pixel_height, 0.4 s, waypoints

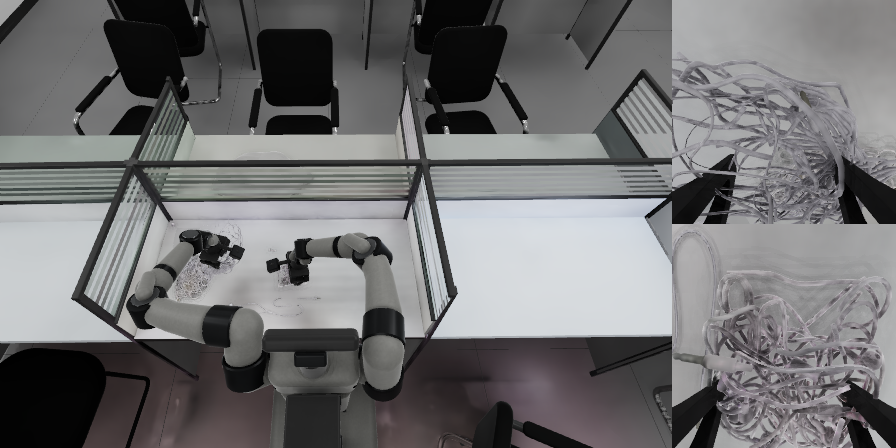R -141 1238 595, -17 98 -4, -22 0 98, 73. L -418 1195 636, 0 100 0, -23 0 -97, 63. Camera 1302, 1 83 55, 100 -1 0

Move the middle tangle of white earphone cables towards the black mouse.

R284275047500501500494 L220259107500500500494
